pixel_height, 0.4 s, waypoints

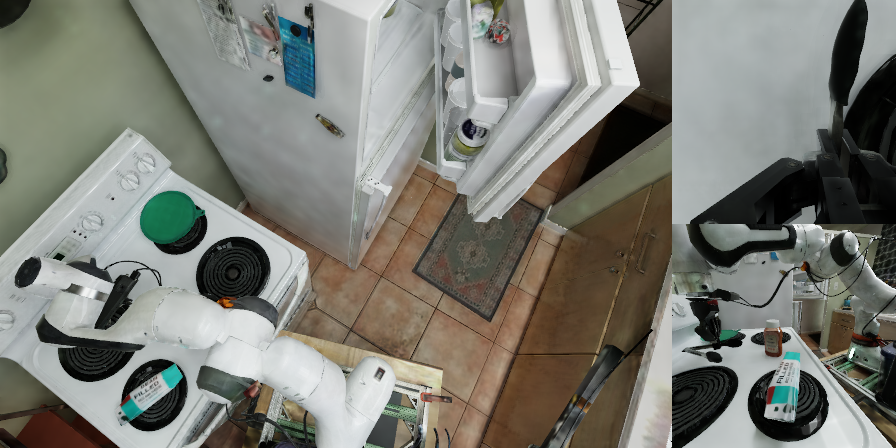R -638 1087 159, 7 100 -3, -48 0 -88, 9. Camera 1159, 0 94 35, 100 0 0

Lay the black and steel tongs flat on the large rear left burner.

R099334074500567501491
